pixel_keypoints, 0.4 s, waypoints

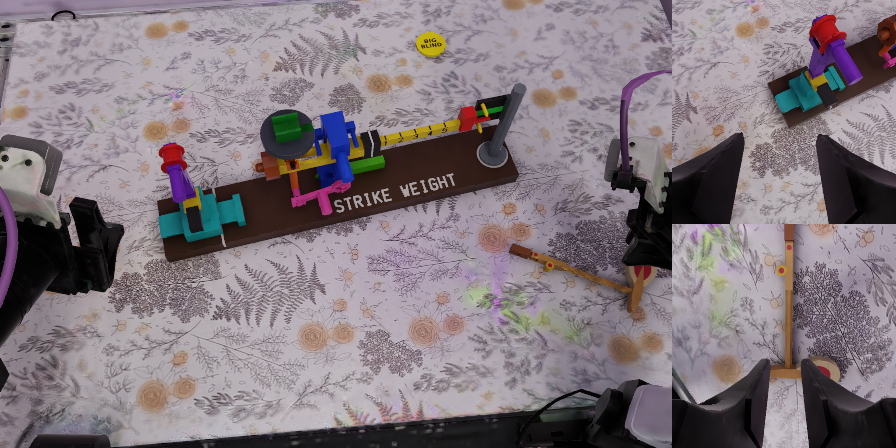R 357 28 753, -53 21 82, 37 -82 44, 25. L -258 0 642, 19 -61 77, 98 18 -10, 53. Camera 813, -1 -42 -91

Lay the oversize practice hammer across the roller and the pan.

R858544578771589577779540574 L186624500287510499218490500
